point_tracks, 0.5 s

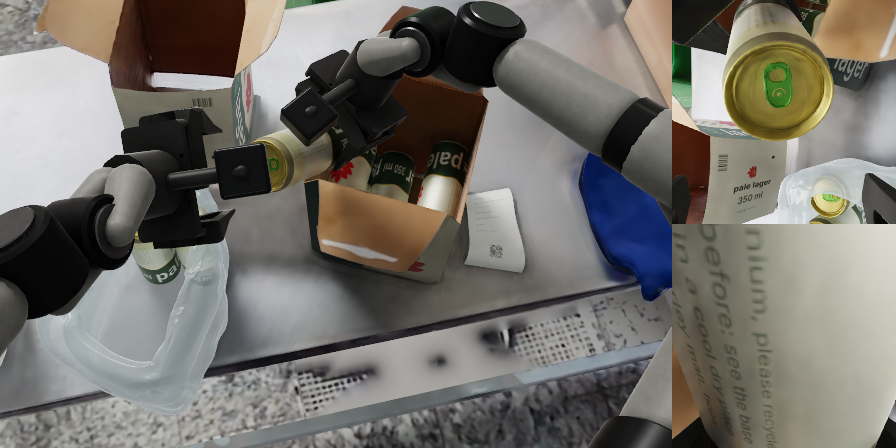R -14 -90 933, -43 56 70, -68 -71 15, 56. L -115 -49 801, 43 -15 89, 15 98 10, 74. Camera 1100, 0 -44 -90
0: (373.2, 69.6, 0.848)
1: (346.8, 167.8, 0.927)
2: (300.7, 120.5, 0.939)
10: (136.5, 186.9, 0.694)
11: (224.7, 220.8, 0.805)
12: (208.7, 123.8, 0.796)

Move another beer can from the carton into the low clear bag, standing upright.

0: (376.6, 66.6, 0.844)
1: (337.4, 161.6, 0.918)
2: (301.9, 120.7, 0.928)
10: (133.9, 195.3, 0.681)
11: (230.3, 221.4, 0.790)
12: (211.8, 121.7, 0.776)
